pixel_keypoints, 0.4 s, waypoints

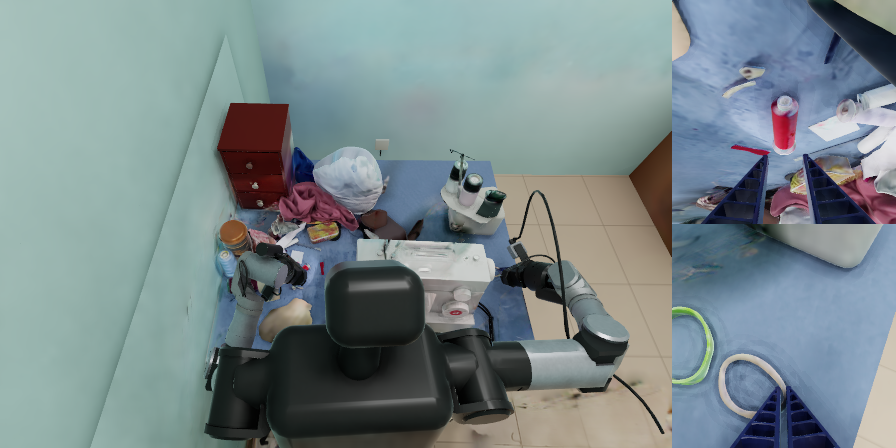R 549 152 1277, -27 -7 96, 90 -36 23, 7. L -116 146 1263, 25 14 96, -73 -62 28, 30. Camera 1179, -1 -55 -83

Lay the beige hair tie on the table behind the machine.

R689582509658574507668568509 L458562528462559526474577525
